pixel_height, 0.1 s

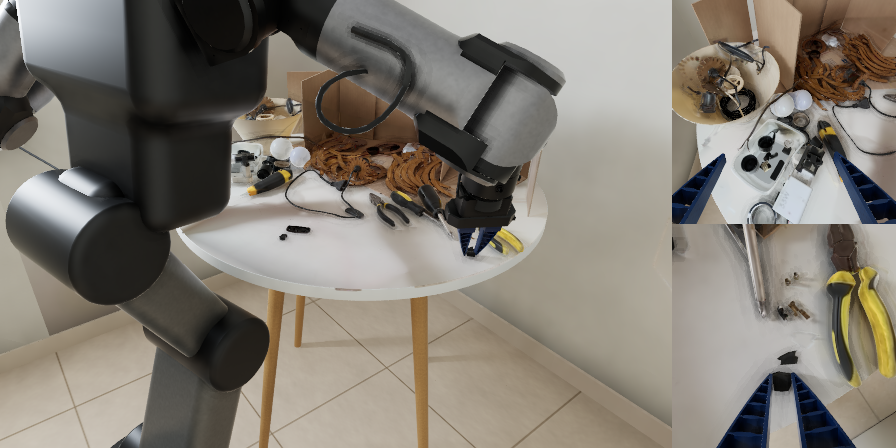R 255 509 804, -2 97 25, 100 0 8, 18. L -282 333 1175, 66 59 47, 60 -3 -80, 101. Camera 525, 0 49 87, 100 0 0

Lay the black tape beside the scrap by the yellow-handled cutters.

R470250015500500500513
